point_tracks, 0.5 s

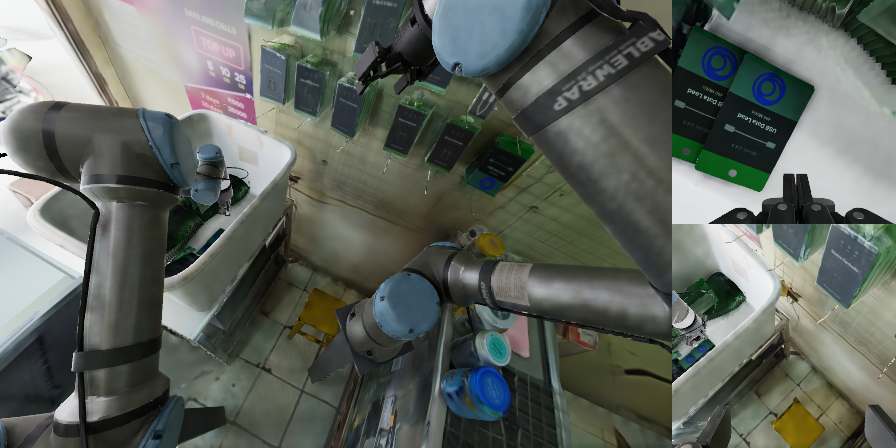R 85 -272 503, -36 13 92, 90 -21 38, 88. L -453 -45 1031, -18 58 79, -12 -81 57, 3. Camera 663, 19 -58 -80
0: (416.5, 43.3, 0.392)
1: (354.6, 91.1, 0.482)
2: (398.5, 90.8, 0.523)
10: (222.5, 193.8, 0.936)
11: (228.1, 211.0, 1.038)
12: (227.4, 215.5, 1.024)

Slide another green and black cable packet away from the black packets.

10: (225.3, 201.0, 0.959)
11: (231.0, 217.2, 1.061)
12: (229.5, 221.7, 1.047)
